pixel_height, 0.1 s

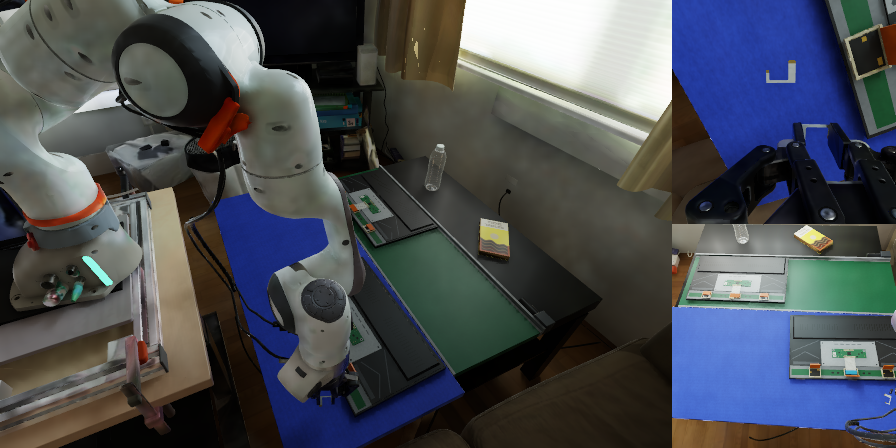R -22 778 329, -1 100 1, 100 1 4, 27. Camera 856, 0 66 75, 100 0 0

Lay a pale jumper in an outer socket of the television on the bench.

R328391090499469498473
